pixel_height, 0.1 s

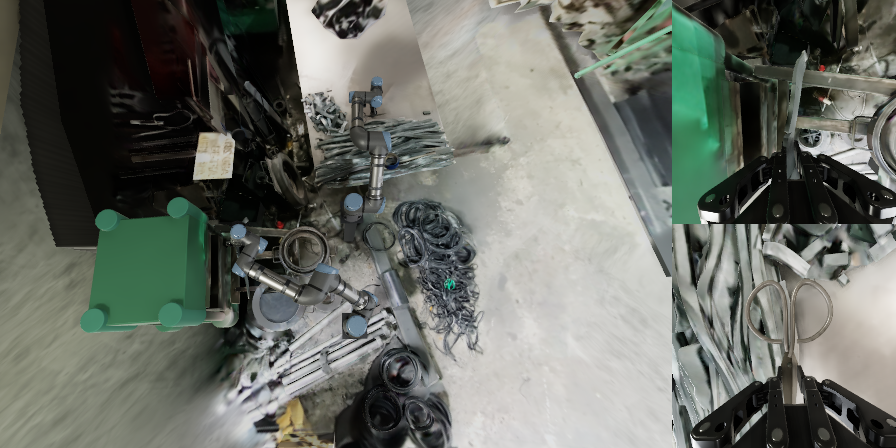R 270 2062 1483, 0 99 -10, -17 10 98, 27. L -577 1849 435, -29 96 -1, 95 29 13, 15. Camera 2182, 0 96 29, 100 0 0

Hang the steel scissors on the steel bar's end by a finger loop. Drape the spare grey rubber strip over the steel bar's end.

R379124157490500500474 L235240457500500517485
